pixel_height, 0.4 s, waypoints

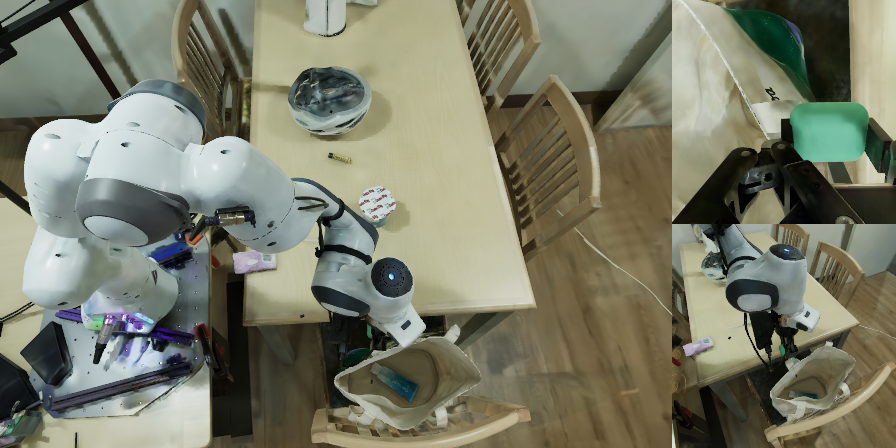R 95 1023 248, 1 100 0, 7 0 100, 53. Camera 1111, 0 89 45, 100 0 0

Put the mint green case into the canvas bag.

R399357086500498502460
